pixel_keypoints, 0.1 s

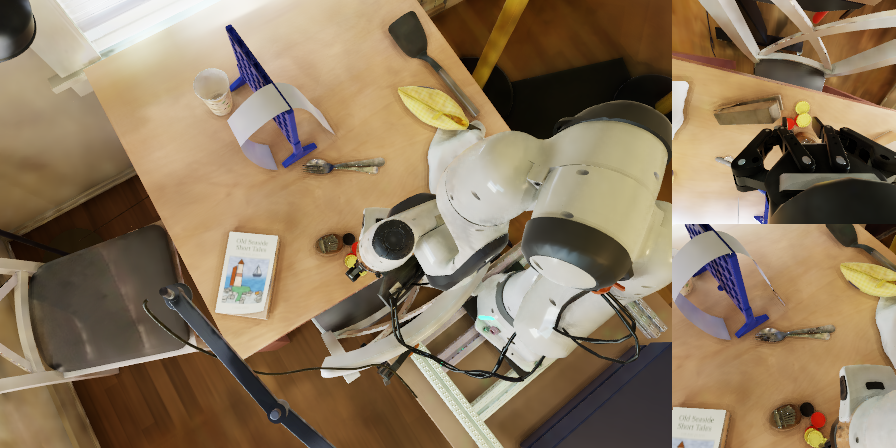R 71 85 1182, -8 17 98, -72 68 -17, 49. Camera 1236, -1 -23 -97

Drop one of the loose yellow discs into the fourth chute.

R528550512529543511512571512
